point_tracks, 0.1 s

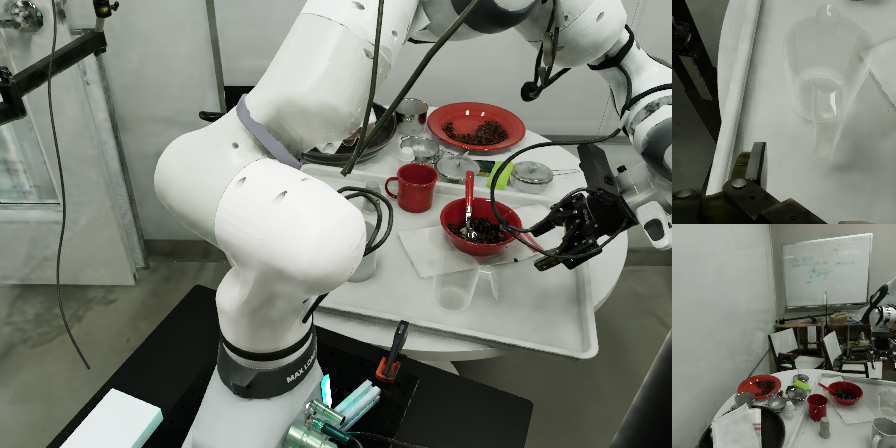R 333 44 1012, -71 48 52, 17 -59 79, 83. Camera 812, 0 -79 -62
0: (601.3, 215.2, 0.950)
1: (537.1, 269.9, 0.972)
2: (531.7, 231.5, 1.053)

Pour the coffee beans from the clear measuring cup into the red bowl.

0: (606.0, 207.1, 0.943)
1: (541.3, 262.5, 0.964)
2: (535.6, 224.3, 1.045)
